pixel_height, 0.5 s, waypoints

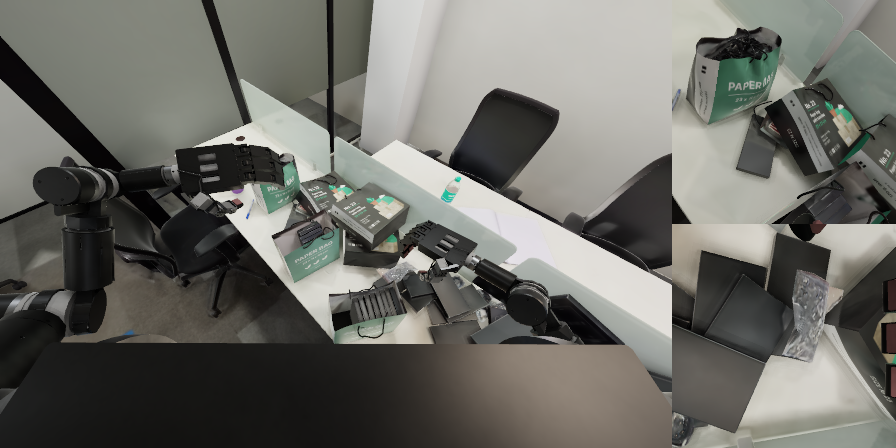R 288 732 358, -85 50 -14, 10 42 90, 78, tips -31 89 163, -9 171 194, -12 196 172, -11 214 142. L -263 493 474, 58 75 -31, -52 4 -85, 102, tips -30 -94 162, 20 -202 202, 16 -227 177, 15 -245 146. Base. Camera 947, 0 81 59, 100 0 0

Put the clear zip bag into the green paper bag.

R418265213500500500499t499500499i500500500m501501500r501501500 L239189477501500500499t500500500i500500500m500500500r500500500 B500500500
